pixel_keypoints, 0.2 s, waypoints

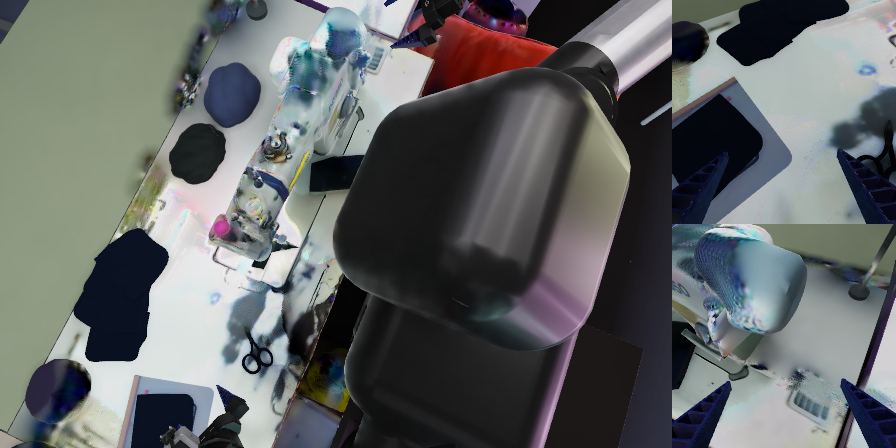R 122 -442 792, -80 18 57, -11 -98 16, 103. L -283 383 748, -58 -37 73, 69 -70 20, 103. Camera 899, 0 -18 -98

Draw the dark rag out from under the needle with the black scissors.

L405799574412702564365757567
